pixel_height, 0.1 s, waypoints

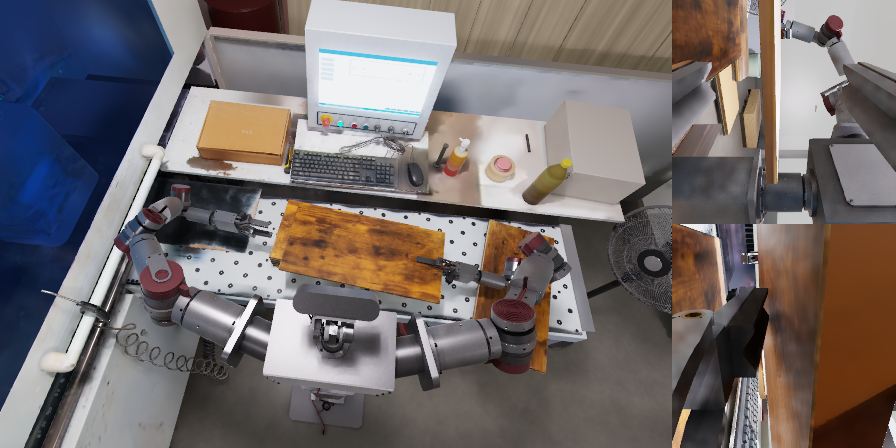R 315 1162 462, -97 -13 20, 13 -99 -2, 21. L -222 1157 578, 98 0 -21, 0 -100 -1, 67. Camera 1379, 2 89 46, 100 -2 0

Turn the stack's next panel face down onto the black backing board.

R419261218500500499479 L272231219500500500501
